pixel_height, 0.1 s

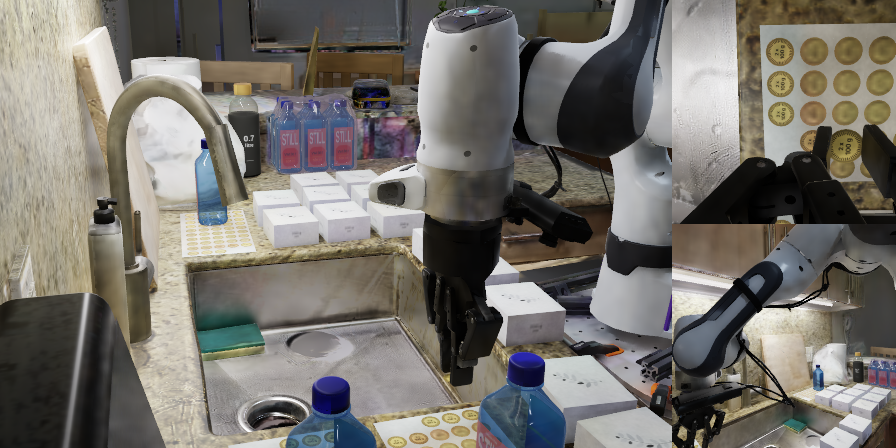R 122 371 649, 2 100 0, 26 0 -97, 18. Camera 459, 0 32 95, 100 0 0

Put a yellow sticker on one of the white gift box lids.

R546364094500502502490
